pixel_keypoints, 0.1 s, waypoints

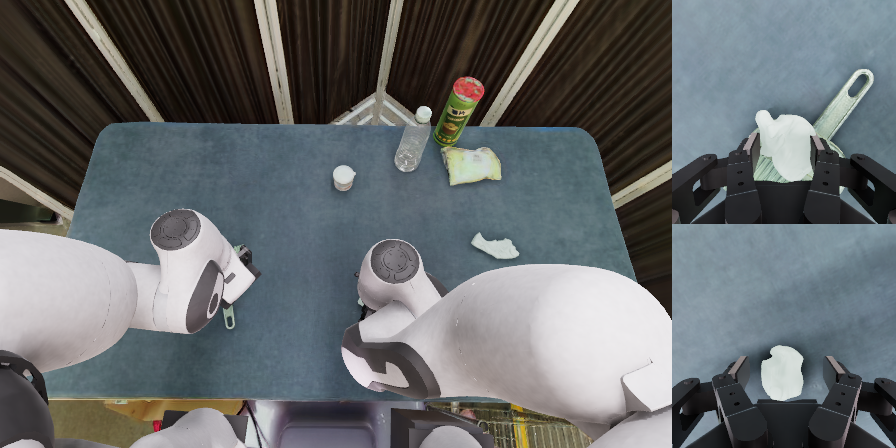R 84 177 819, 0 38 92, -44 83 -34, 66. L -231 127 823, -1 37 93, -66 70 -28, 43. Camera 851, 1 -37 -93

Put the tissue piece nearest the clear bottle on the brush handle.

R542596506543590503528636507 L385561508385603502415561511
